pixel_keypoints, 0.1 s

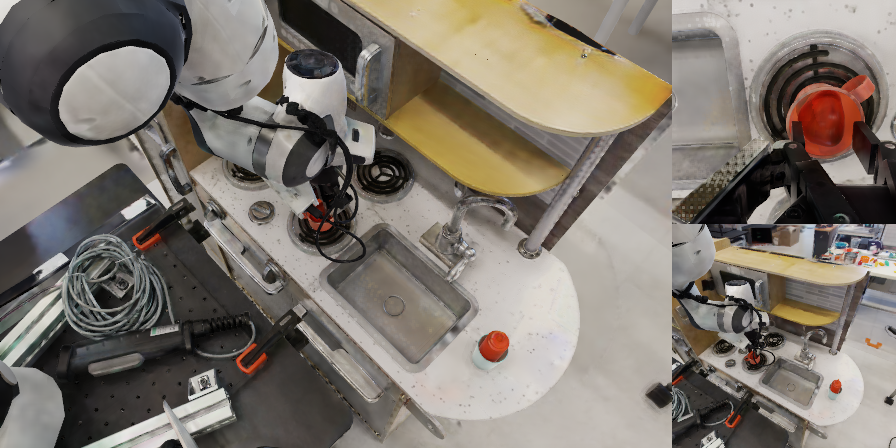R -26 -35 970, -1 51 86, -65 -66 38, 41. Camera 897, 0 -50 -87

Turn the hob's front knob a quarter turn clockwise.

R485407490499485491475450493
